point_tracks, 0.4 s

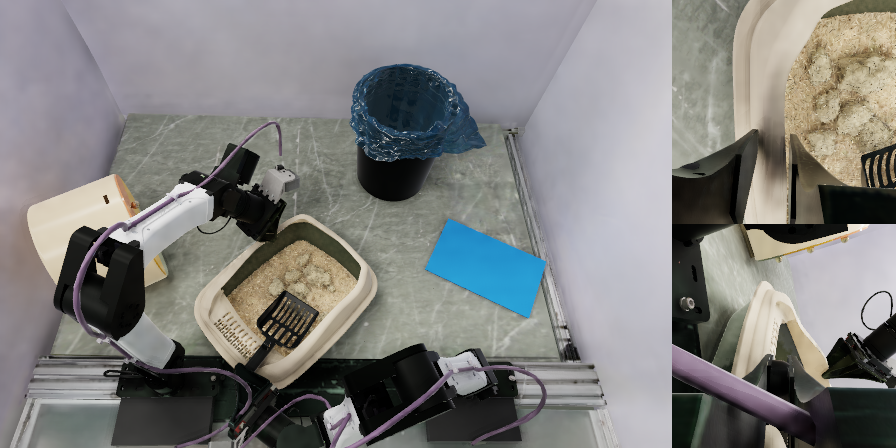R -185 282 825, -81 -52 27, 21 -69 -69, 11. L -146 20 973, 48 23 85, 66 55 -52, 22. Camera 965, 3 -51 -86
0: (287.6, 414.0, 0.792)
1: (237.6, 377.2, 0.835)
2: (238.5, 369.6, 0.814)
10: (234.2, 220.2, 0.871)
11: (276.1, 238.1, 0.962)
12: (265.2, 227.7, 0.983)

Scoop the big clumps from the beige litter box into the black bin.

0: (281.6, 400.8, 0.767)
1: (230.2, 363.6, 0.809)
2: (231.1, 357.5, 0.796)
10: (233.9, 222.6, 0.875)
11: (273.3, 239.7, 0.970)
12: (264.8, 231.7, 0.986)
